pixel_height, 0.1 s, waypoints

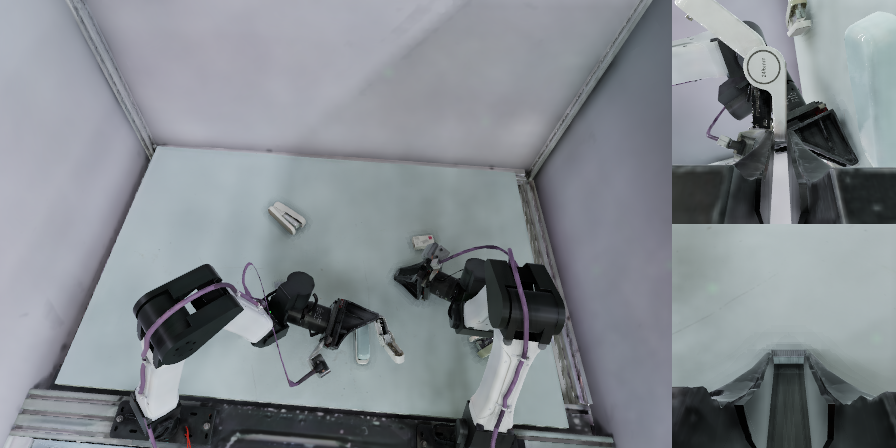R 184 920 448, -82 18 54, 55 0 84, 23. L 95 843 302, 95 20 -26, -15 97 19, 8. Camera 938, 2 84 54, 100 -2 0

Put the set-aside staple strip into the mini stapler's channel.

R402270037502500500477 L371319095499501500492
